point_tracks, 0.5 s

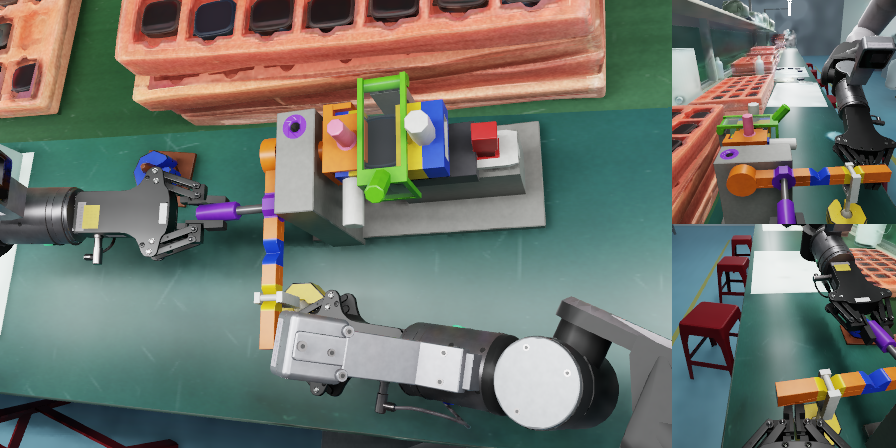R -46 102 620, -75 -2 66, 18 -97 17, 1. L -119 -11 656, 99 -1 -10, -1 97 -23, 17. Camera 696, -34 -22 -92
0: (391.1, 353.7, 0.541)
1: (284.2, 346.3, 0.618)
2: (288.6, 323.3, 0.622)
10: (96.5, 214.7, 0.668)
11: (213.1, 231.6, 0.652)
12: (215.2, 195.1, 0.660)

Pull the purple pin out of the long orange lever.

0: (392.8, 354.1, 0.543)
1: (286.1, 346.6, 0.620)
2: (290.4, 324.0, 0.624)
10: (24.6, 141.7, 0.593)
11: (162.6, 171.2, 0.620)
12: (165.2, 150.0, 0.622)
